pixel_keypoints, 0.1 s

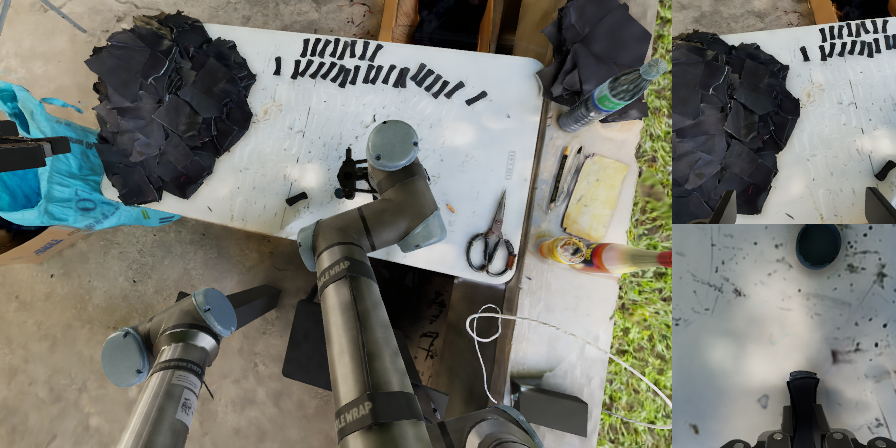R 125 -75 695, 14 13 98, 2 -99 13, 17. L -404 -121 368, 24 -38 89, 95 30 -13, 87. Camera 724, -13 -10 -99

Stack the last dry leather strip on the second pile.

R551437505548465505548450503 L102385500242385499177354500
